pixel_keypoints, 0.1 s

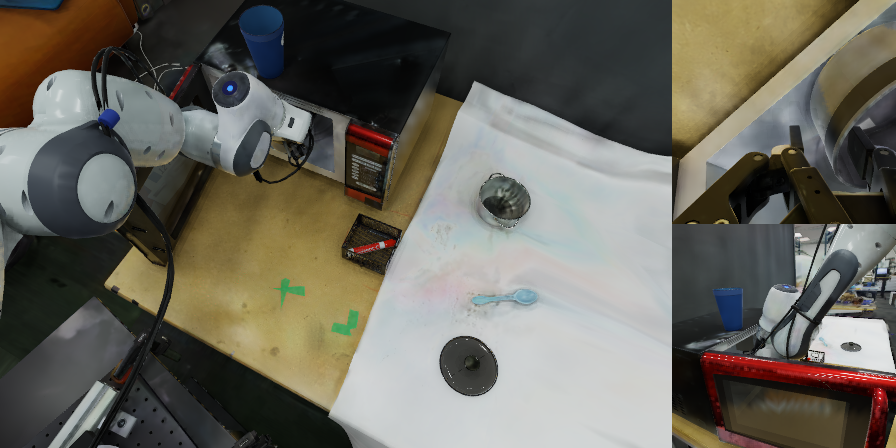R -89 -203 1065, 26 8 96, -40 -90 18, 39. Camera 955, 0 -45 -89

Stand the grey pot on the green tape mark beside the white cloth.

R446357500468391501461364499
